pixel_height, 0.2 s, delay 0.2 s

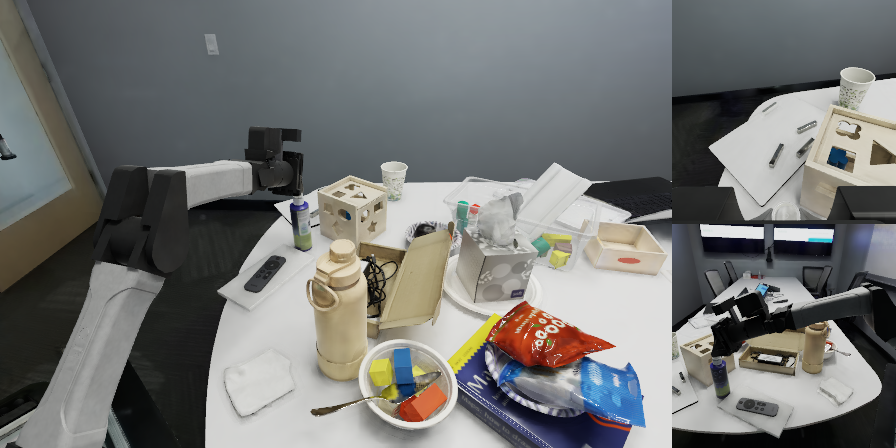R -116 386 806, 27 37 89, 96 0 -29, 20. Camera 569, -2 52 85, 100 4 0

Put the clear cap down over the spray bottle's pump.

R296187191502500500494
